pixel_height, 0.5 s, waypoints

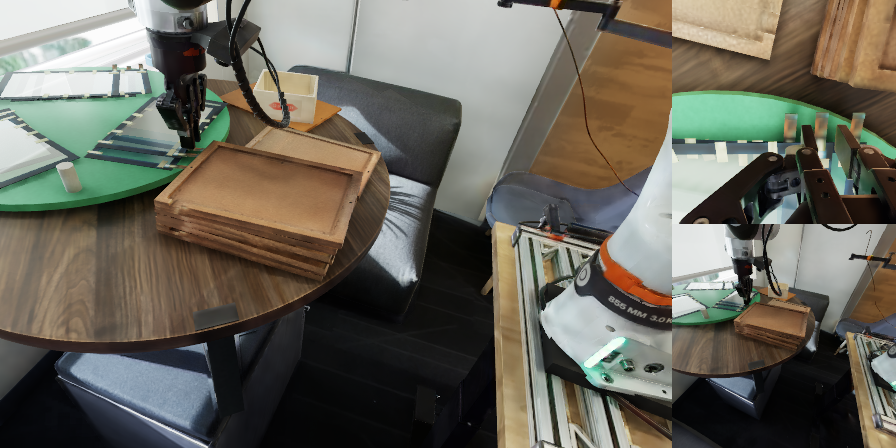R -204 323 567, 0 100 0, -8 0 -100, 22. Camera 391, 8 65 76, 99 -12 0

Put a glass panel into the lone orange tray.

R193148049500500500501
